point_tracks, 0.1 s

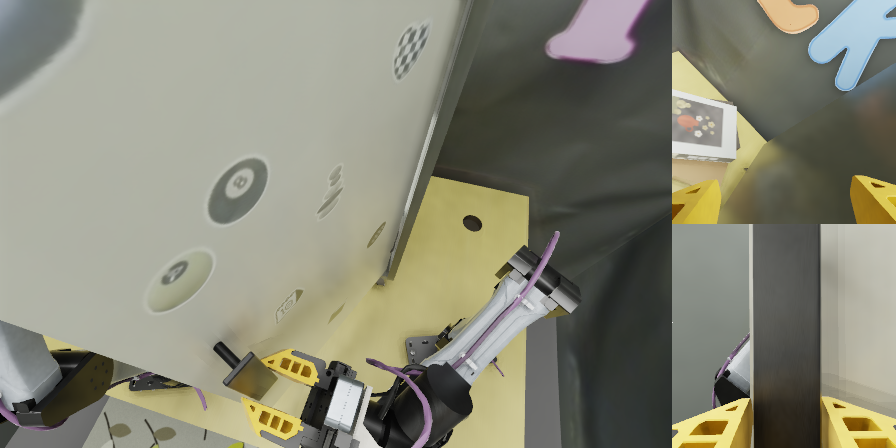R -77 163 373, -85 -47 -22, 34 -82 46, 30. L -349 -159 535, 4 -61 79, 75 -51 -43, 63. Camera 889, 0 -50 -86
0: (359.2, 425.2, 0.400)
1: (249.8, 409.6, 0.362)
2: (270.8, 359.8, 0.385)
10: (41.5, 152.3, 0.440)
11: (111.0, 96.6, 0.517)
12: (84.7, 132.5, 0.553)

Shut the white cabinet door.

0: (325.1, 412.5, 0.404)
1: (226.3, 367.0, 0.381)
2: (237.2, 349.2, 0.389)
10: (41.4, 152.6, 0.440)
11: (110.9, 96.5, 0.517)
12: (84.4, 132.7, 0.553)
